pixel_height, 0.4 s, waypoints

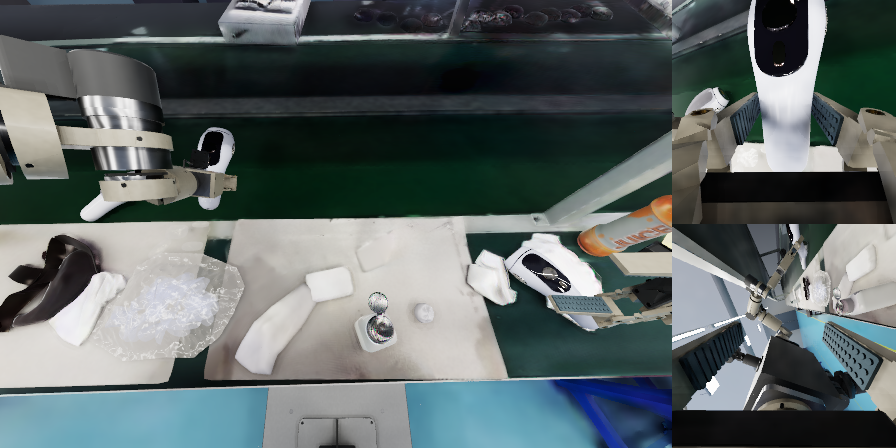R 252 240 49, -100 5 5, 4 96 -26, 76. L -282 413 325, -29 73 62, 94 32 6, 52. Base. Head 0 63. Camera 526, 0 89 45, 100 0 0

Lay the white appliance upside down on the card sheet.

L208182143509488505459 B500500499
